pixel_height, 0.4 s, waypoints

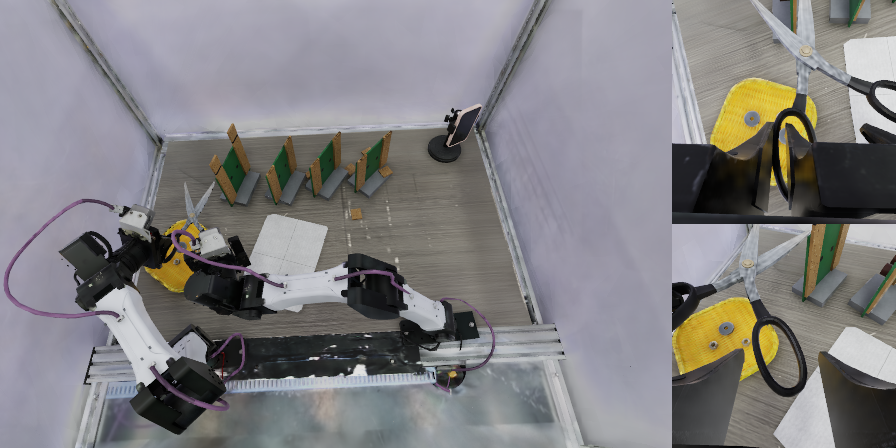R -308 790 347, -38 19 90, 92 4 38, 69. L -431 764 360, 24 45 86, 95 8 -30, 10. Camera 977, -2 89 46, 100 2 0

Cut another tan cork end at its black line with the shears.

R214249193499496503501 L172241205497507489490
